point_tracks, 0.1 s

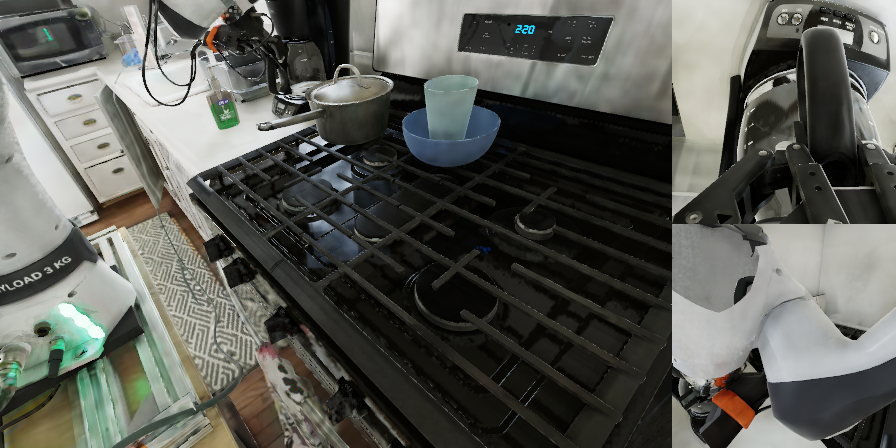R -153 -434 931, 45 36 81, -75 -34 57, 29. Camera 367, -13 -78 -62
0: (250.7, 27.4, 0.834)
1: (285.6, 64.8, 0.918)
2: (273.8, 63.5, 0.945)

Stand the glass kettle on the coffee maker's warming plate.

0: (255.2, 30.3, 0.850)
1: (285.3, 66.9, 0.942)
2: (280.4, 66.3, 0.953)
